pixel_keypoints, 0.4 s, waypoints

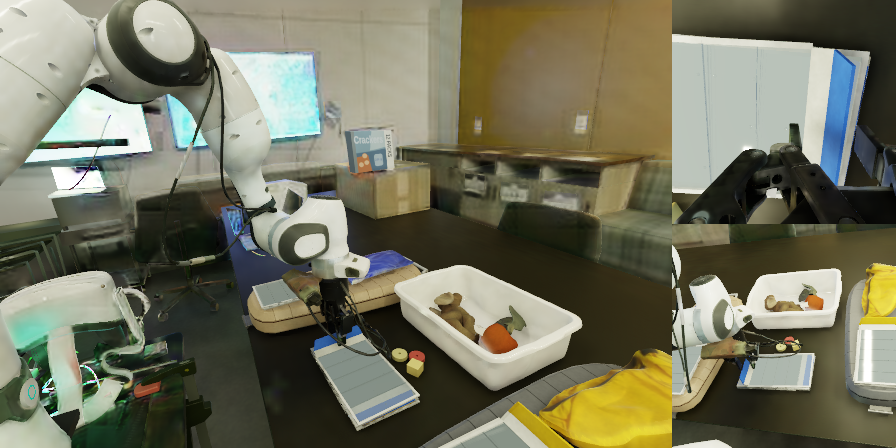R 2 272 807, 7 96 28, -47 -21 86, 45. Camera 546, -7 -95 -29

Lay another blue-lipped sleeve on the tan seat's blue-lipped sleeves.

R498603511508679510495656517
